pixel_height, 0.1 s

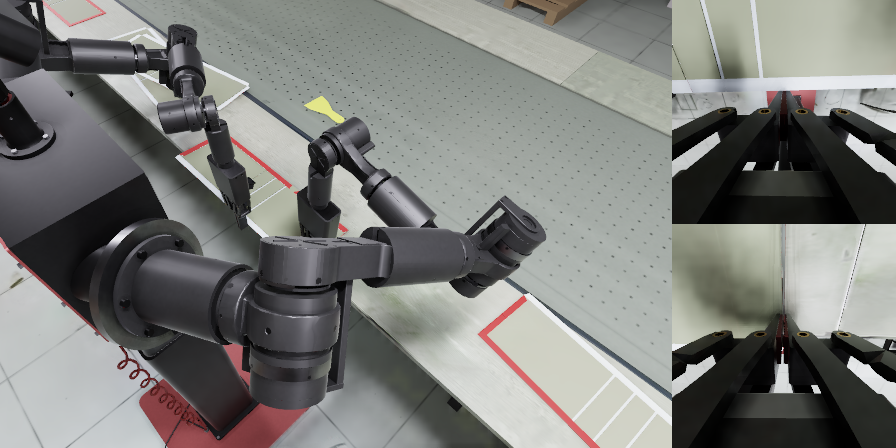R -47 875 568, -7 100 7, 69 9 -71, 2. L -241 879 668, -1 100 0, 69 0 -73, 0. Camera 893, 0 80 60, 100 0 0

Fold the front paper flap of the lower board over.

R317256016499500499498 L243221017499500500500
